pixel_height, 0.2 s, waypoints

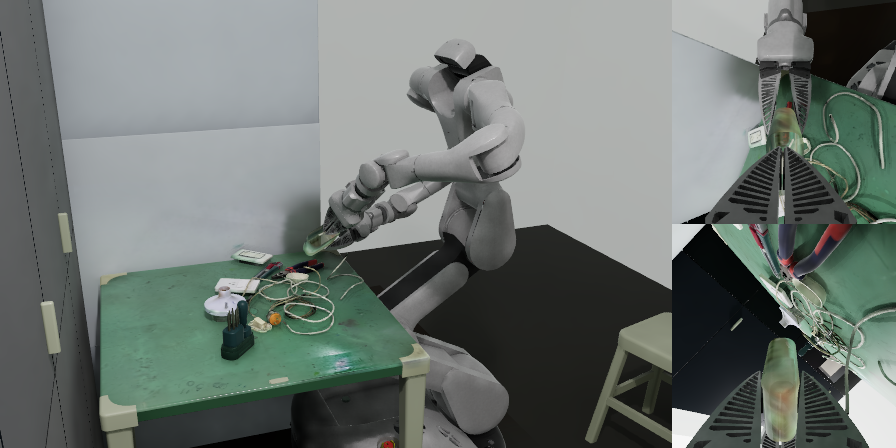R -33 742 1906, -65 2 -76, 54 71 -45, 49. L -22 690 1845, -39 69 61, 54 71 -45, 3. Camera 877, 0 34 94, 100 0 0

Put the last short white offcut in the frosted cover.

R325239135500500500490 L329230184500500500497
